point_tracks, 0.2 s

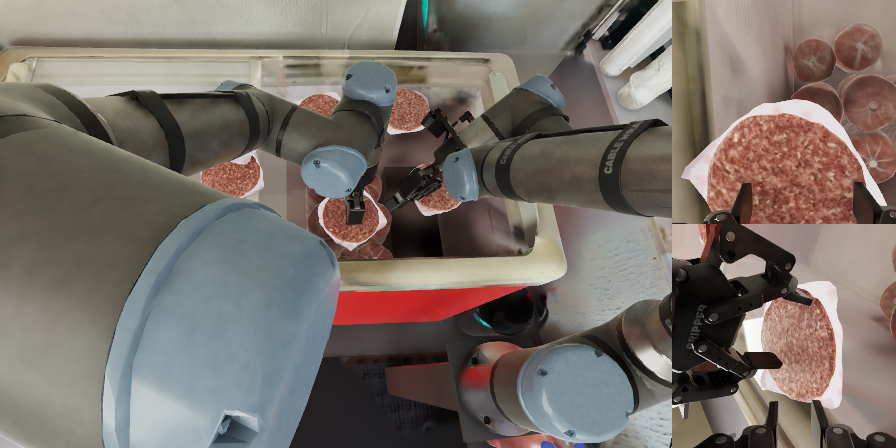R 114 -39 762, -73 56 39, 47 1 88, 26. L 27 -35 805, -6 51 85, -5 -86 51, 71. Camera 722, 7 -35 -93
0: (446.5, 166.0, 0.716)
1: (390.5, 203.4, 0.742)
2: (398.5, 204.7, 0.782)
10: (355.6, 170.3, 0.702)
11: (347.8, 189.3, 0.828)
12: (350.9, 226.1, 0.782)

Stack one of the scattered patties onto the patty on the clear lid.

0: (446.6, 166.1, 0.716)
1: (390.6, 203.4, 0.742)
2: (398.6, 204.8, 0.782)
10: (356.2, 175.3, 0.696)
11: (348.4, 193.7, 0.822)
12: (351.6, 230.9, 0.776)
